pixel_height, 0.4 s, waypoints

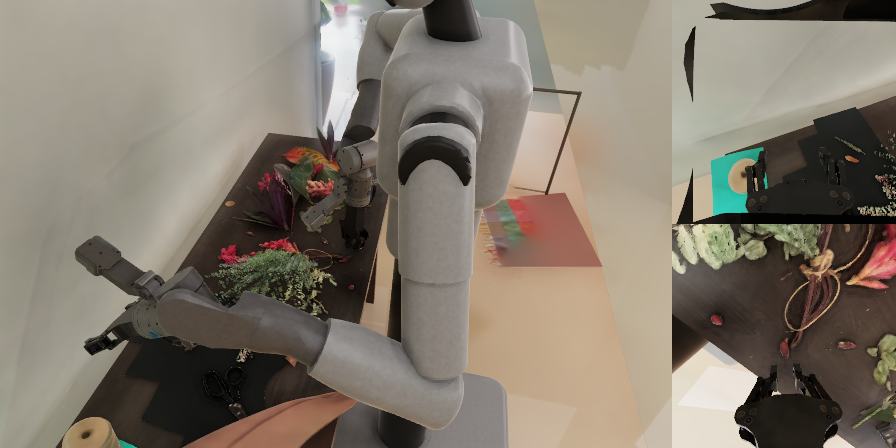R 41 815 932, -4 100 -4, -59 0 81, 22. L -353 618 518, -70 60 39, 48 -1 88, 72. Camera 848, 0 62 78, 100 0 0

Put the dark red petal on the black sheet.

R349255013512501484501
